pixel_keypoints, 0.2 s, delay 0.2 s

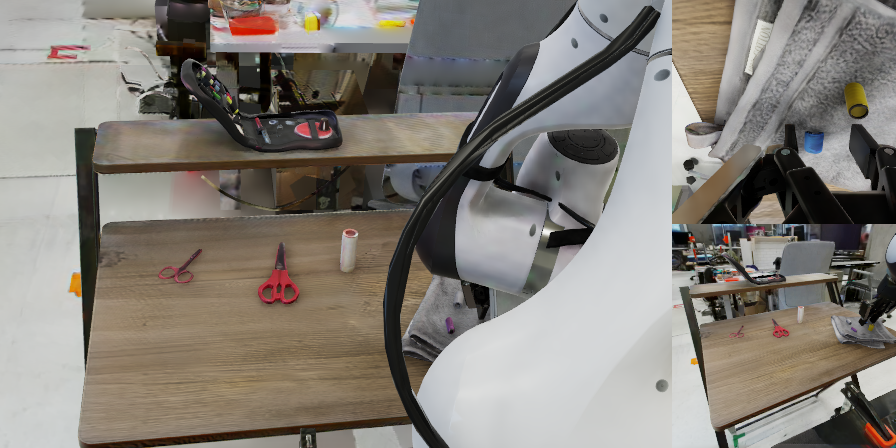R 214 111 1075, -7 56 82, -100 -1 -7, 44. Camera 704, 5 -84 -54

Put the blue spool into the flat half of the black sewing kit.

R685539514684612513640611513
